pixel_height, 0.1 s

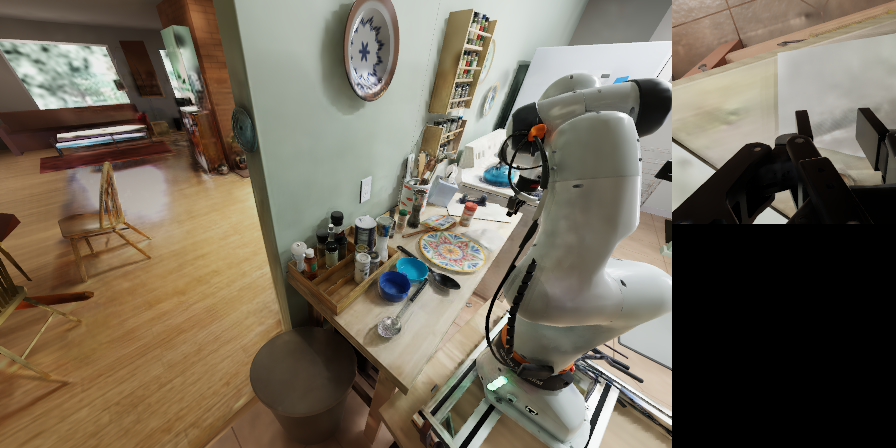R 764 500 825, -1 100 0, -87 0 -49, 34. Camera 645, 0 56 83, 100 -1 0

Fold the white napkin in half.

R509219104499504499501
